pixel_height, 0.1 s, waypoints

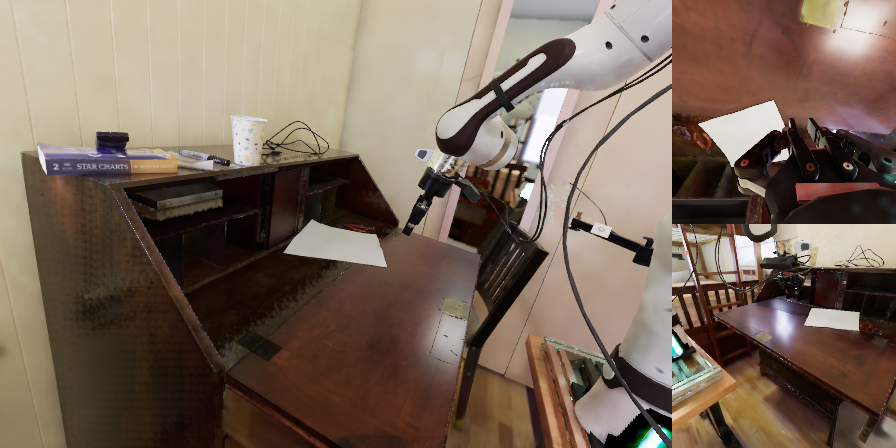R 236 269 811, -26 96 7, -30 -1 -95, 26. Camera 417, 5 33 94, 99 -15 0

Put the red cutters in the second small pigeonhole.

R400226137502499501499
